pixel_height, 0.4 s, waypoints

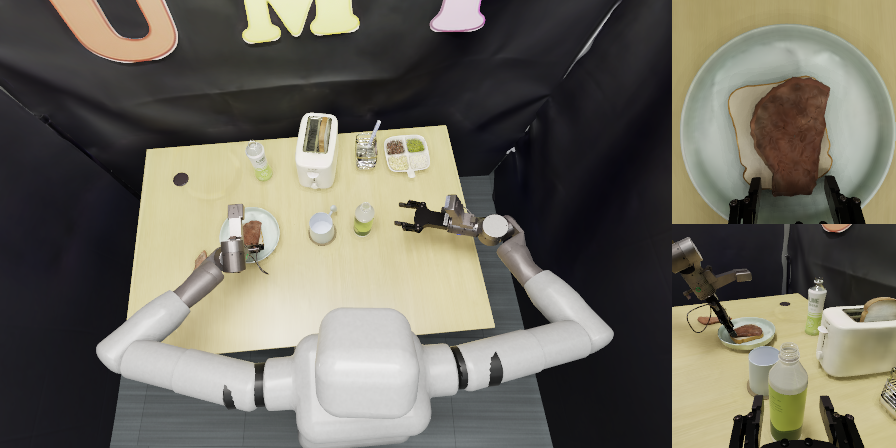R 184 1017 414, -94 20 26, 27 0 96, 53. L -303 1187 362, -3 93 38, 100 0 10, 59. Camera 1234, -1 94 35, 100 1 0

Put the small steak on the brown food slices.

R401214217500500500501 L247247068499500500501
